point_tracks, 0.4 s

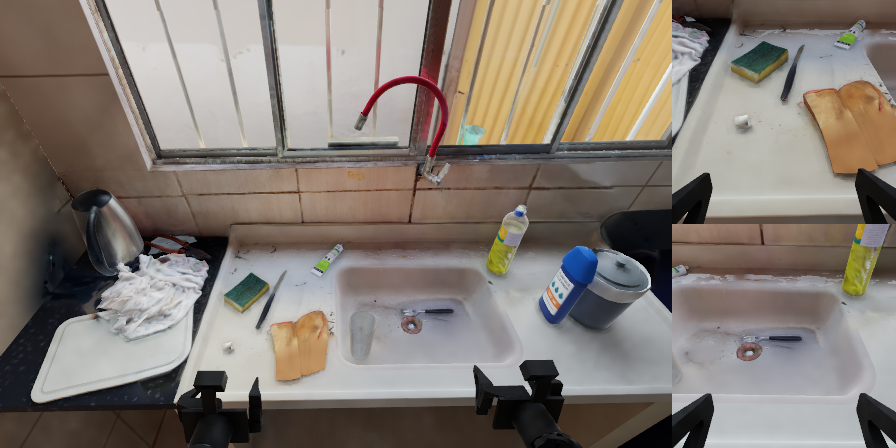R 309 275 618, -1 -35 94, 100 -1 1, 89. L -195 301 619, -1 -30 95, 100 1 2, 89. Base. Camera 843, 0 -77 -64
0: (539.4, 432.6, 0.505)
1: (472.5, 372.3, 0.617)
2: (531.0, 371.5, 0.618)
10: (209.0, 445.2, 0.504)
11: (261.0, 385.2, 0.620)
12: (202.2, 385.2, 0.618)
base: (0.000, 0.000, 0.000)

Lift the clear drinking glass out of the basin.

0: (539.5, 432.6, 0.505)
1: (472.3, 372.3, 0.617)
2: (531.2, 371.5, 0.618)
base: (0.018, 0.009, 0.001)
